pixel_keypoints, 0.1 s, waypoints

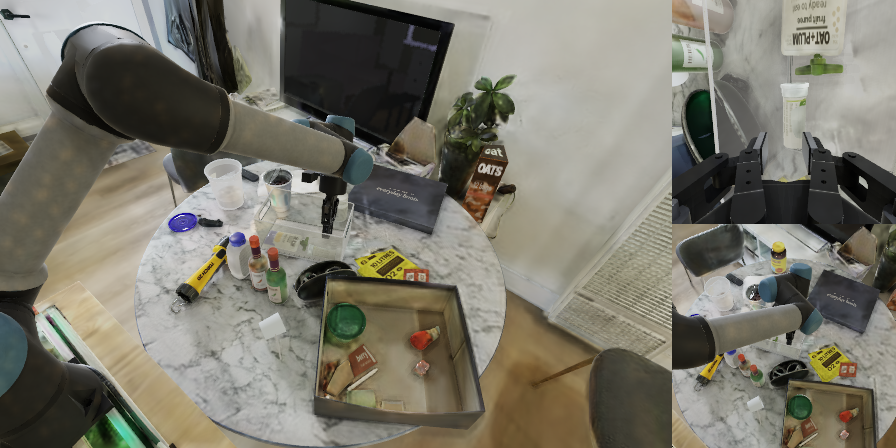R -23 17 913, -12 95 28, 16 -26 95, 32. Camera 729, 4 -73 -68

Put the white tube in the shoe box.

R495454511489521511492512510
